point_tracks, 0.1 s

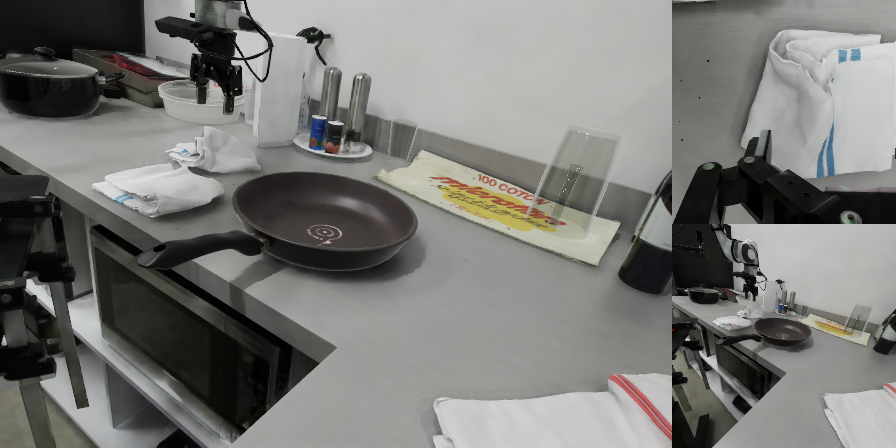R -265 -249 930, -16 88 44, -77 -39 51, 89. Camera 343, 14 -89 -43
0: (216.7, 51.6, 0.878)
1: (230.6, 116.5, 0.903)
2: (199.4, 103.8, 0.958)

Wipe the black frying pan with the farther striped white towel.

0: (218.4, 51.0, 0.881)
1: (232.8, 115.5, 0.905)
2: (201.9, 103.8, 0.961)
